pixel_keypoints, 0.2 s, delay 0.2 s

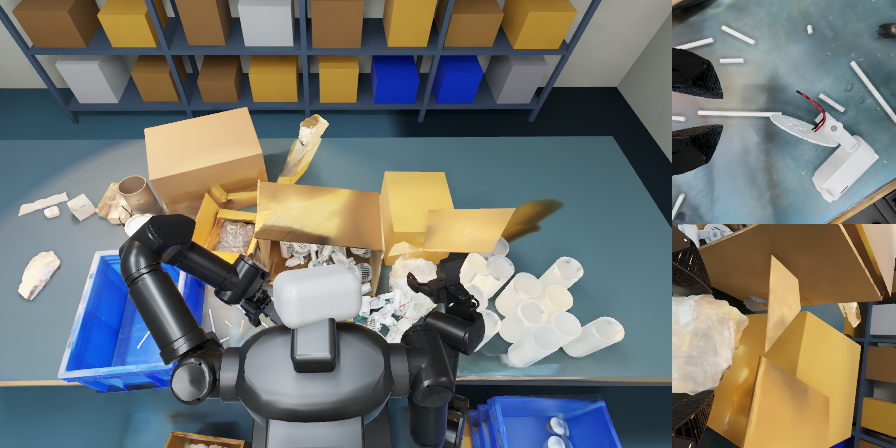R 282 144 1241, -23 -34 91, 96 -25 14, 92. L -251 326 1304, -1 57 82, -59 66 -47, 25. Camera 1315, 2 -57 -82

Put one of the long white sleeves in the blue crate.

L423627519423656516434637520
